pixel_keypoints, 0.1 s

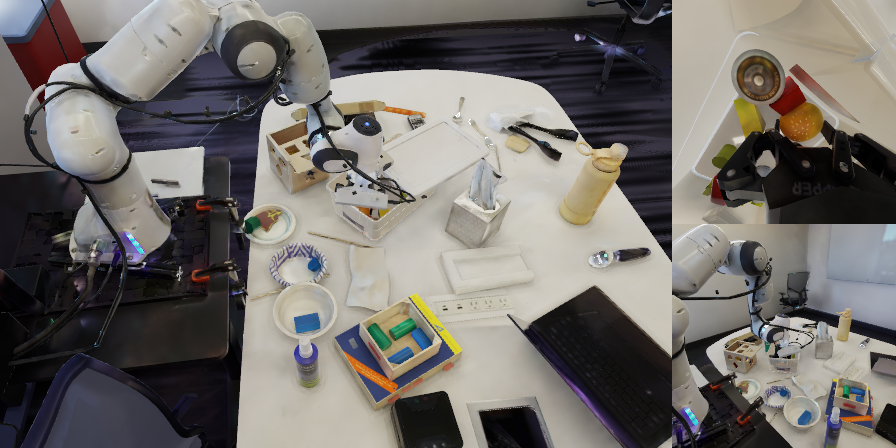R 66 -39 1417, -2 58 82, -99 -13 7, 70. Camera 1087, 0 -63 -78

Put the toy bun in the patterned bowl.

R527423475532465478515462476
